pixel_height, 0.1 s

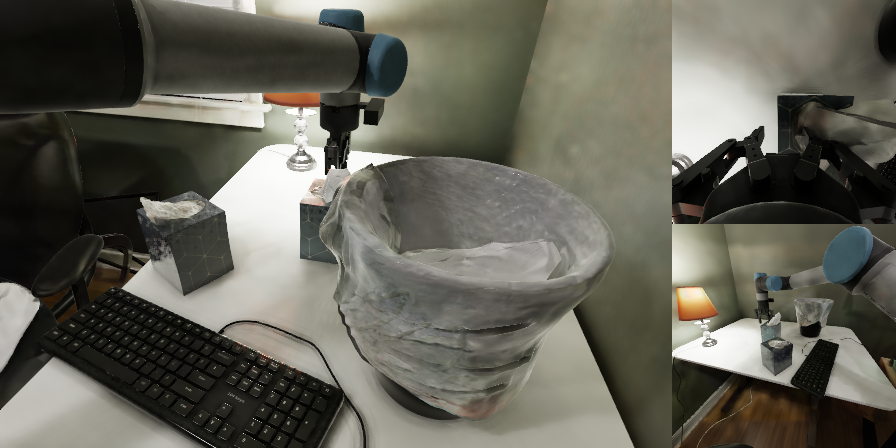R 11 340 724, 0 100 0, -22 0 -97, 60. Camera 481, 1 53 85, 100 -2 0

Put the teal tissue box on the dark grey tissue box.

R338182131500500500500
